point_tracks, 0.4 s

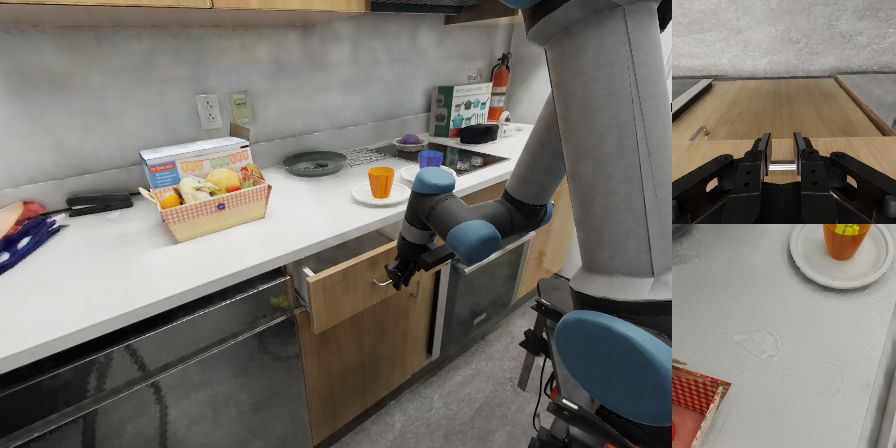R 162 140 805, -9 77 63, -83 29 -48, 21. Camera 583, -5 -89 -45
0: (413.7, 245.3, 0.730)
1: (408.1, 278.0, 0.815)
2: (395.9, 284.3, 0.795)

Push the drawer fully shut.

0: (406.2, 241.6, 0.746)
1: (400.6, 273.0, 0.833)
2: (388.4, 279.0, 0.814)
